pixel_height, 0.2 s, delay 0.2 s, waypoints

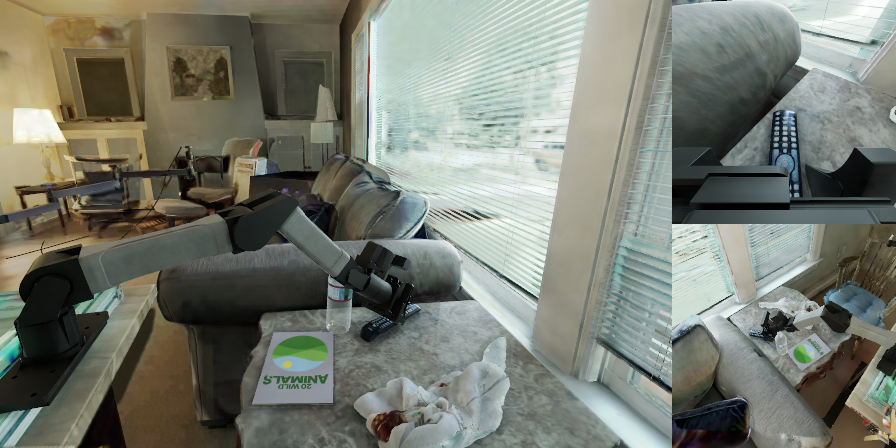R 147 483 770, 58 60 55, 69 0 -73, 65. Camera 504, 0 28 96, 100 0 0

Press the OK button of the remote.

R396300066502500497499
